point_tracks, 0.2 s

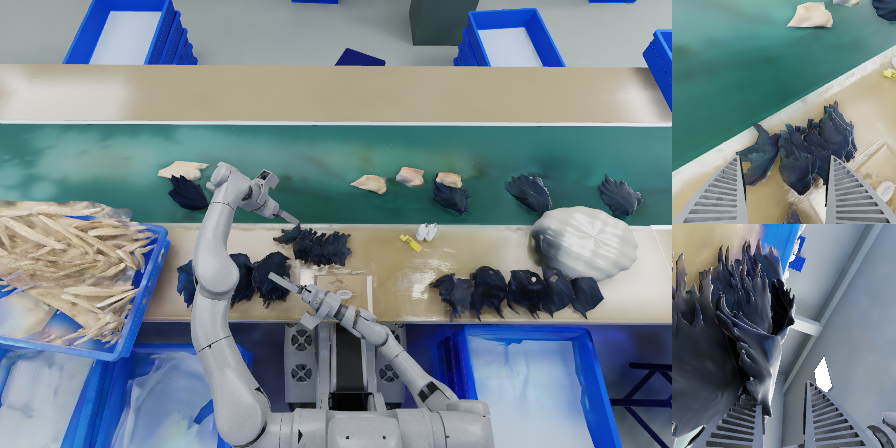R -207 177 1268, -88 -47 8, -4 -10 -99, 43. L -179 -23 1319, 38 30 87, 81 35 -47, 89. Camera 1360, 1 -44 -90
0: (305.8, 293.3, 1.258)
1: (276.9, 275.8, 1.299)
2: (273.1, 276.6, 1.236)
10: (266.8, 205.8, 1.214)
11: (297.0, 222.7, 1.294)
12: (274.0, 212.3, 1.345)

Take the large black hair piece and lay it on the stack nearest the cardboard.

0: (307.3, 294.4, 1.259)
1: (278.3, 276.9, 1.302)
2: (274.5, 277.6, 1.238)
10: (266.8, 205.8, 1.217)
11: (296.7, 223.4, 1.296)
12: (273.9, 212.3, 1.348)
